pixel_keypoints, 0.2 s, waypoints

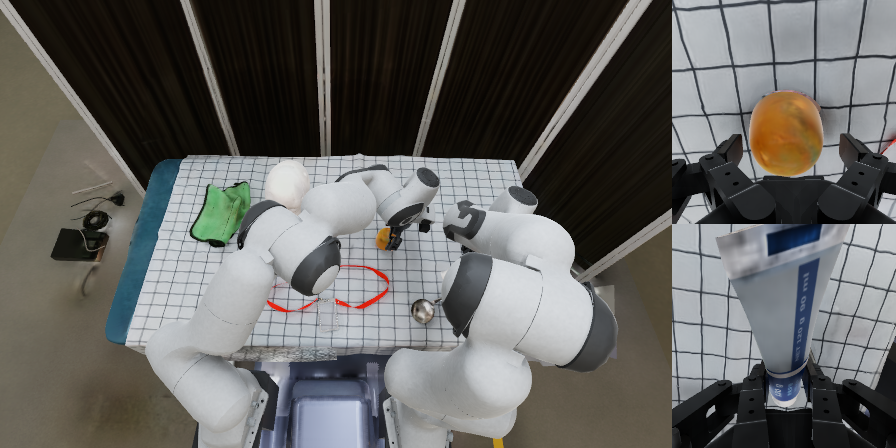R 383 127 1151, -13 59 80, 13 81 -57, 29. L 174 41 1294, -20 50 84, -8 85 -52, 85. Camera 1184, 0 -50 -86

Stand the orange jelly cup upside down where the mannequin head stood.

R646531500628559493630569507 L565493511553542510552497512
